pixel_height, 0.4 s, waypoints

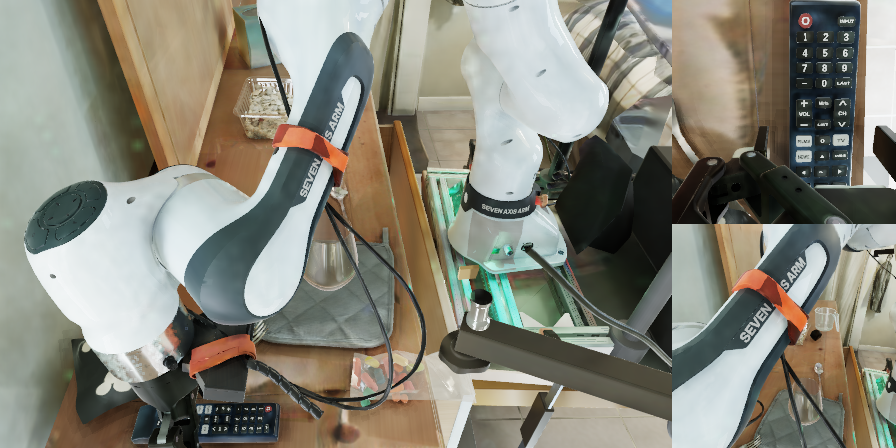R -159 593 297, 14 99 0, 2 0 -100, 76. Camera 610, 0 67 75, 100 0 0

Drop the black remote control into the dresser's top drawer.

R205424018500500500460
